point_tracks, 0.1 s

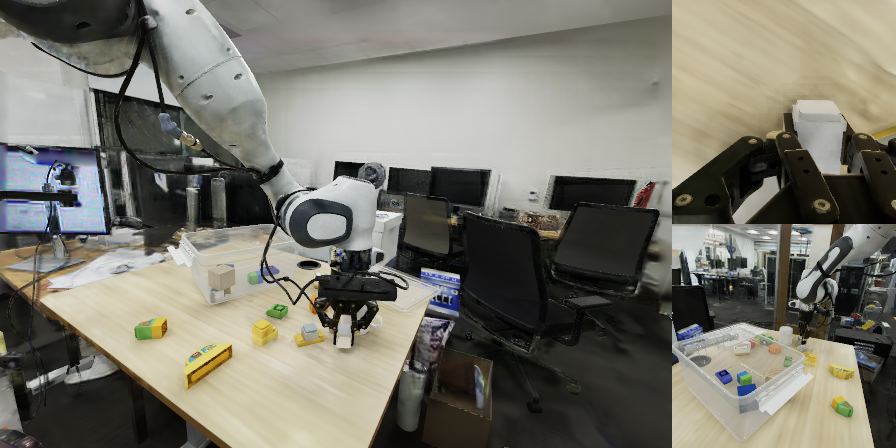R 16 250 586, -6 97 23, -100 -6 -2, 32. Camera 403, 6 -97 -23
0: (347.5, 287.9, 0.558)
1: (355.3, 338.6, 0.586)
2: (331.6, 337.4, 0.585)

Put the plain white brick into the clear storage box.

0: (348.0, 273.9, 0.550)
1: (348.2, 325.8, 0.577)
2: (338.8, 325.3, 0.576)
